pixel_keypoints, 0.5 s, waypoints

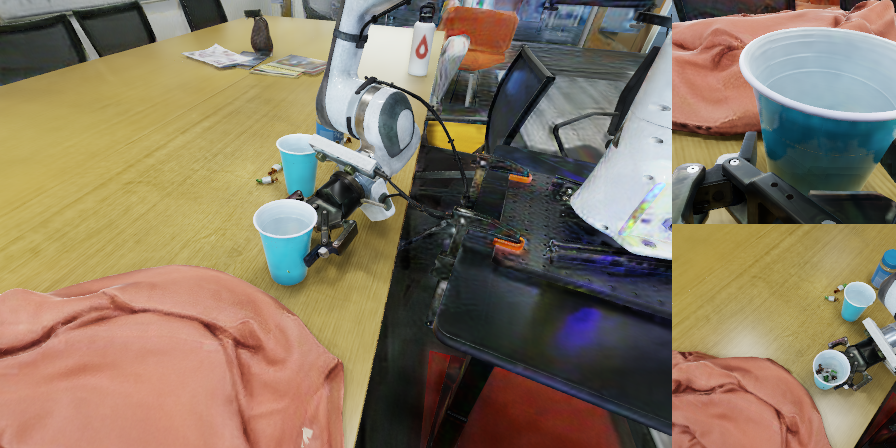R -82 44 596, -64 66 -40, -75 -42 51, 87. Camera 450, 4 -80 -60

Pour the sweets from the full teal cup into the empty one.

R497470499471562502431521493
